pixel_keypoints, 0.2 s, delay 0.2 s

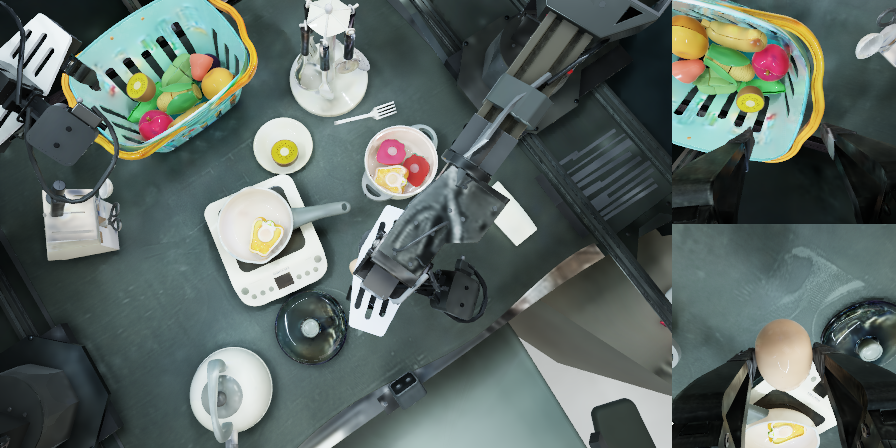R 49 67 613, -2 17 98, -32 93 -17, 41. L -331 -155 554, 7 -3 100, -62 78 6, 53. Camera 716, 1 -17 -99

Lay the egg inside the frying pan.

R450506492471511489445539498 L150392420219448440255373435
